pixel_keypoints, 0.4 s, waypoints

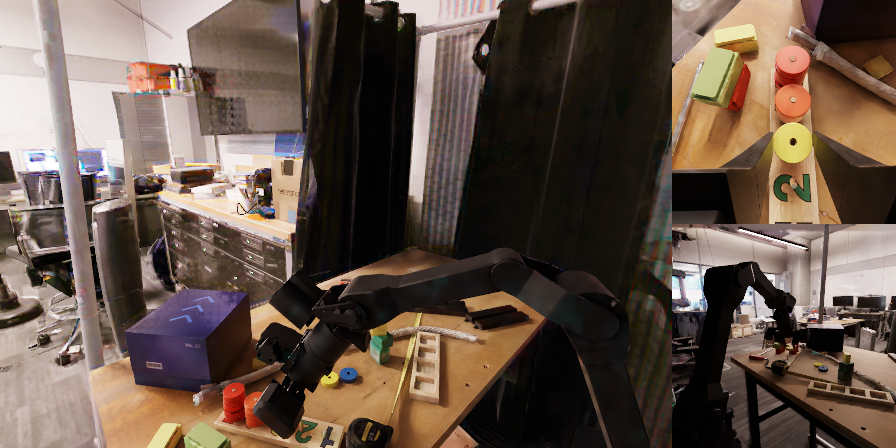R -95 290 537, -55 76 36, 28 -24 93, 33. Camera 480, -1 -97 -25

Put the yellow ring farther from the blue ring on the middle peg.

R480702504436785508449752499
